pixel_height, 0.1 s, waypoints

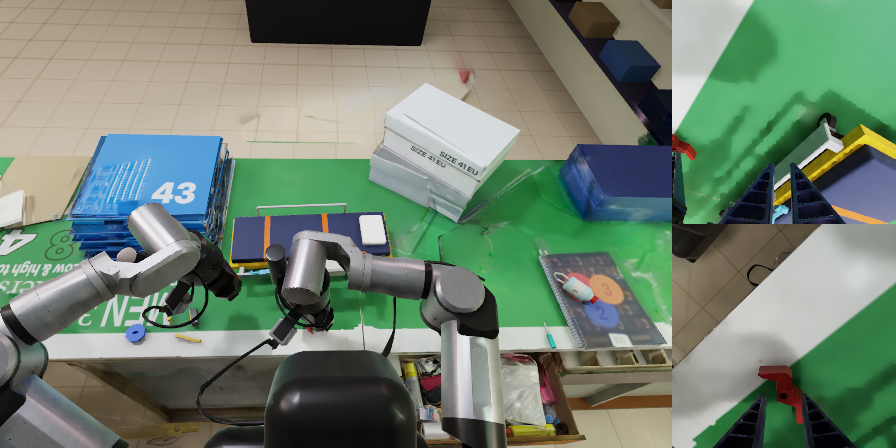R -26 888 358, -2 100 -4, -78 1 63, 26. L -193 798 411, 18 96 20, -65 -4 76, 13. Camera 922, 3 81 59, 100 -4 0

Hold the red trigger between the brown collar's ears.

R309324026500500501499 L237284124499499500499
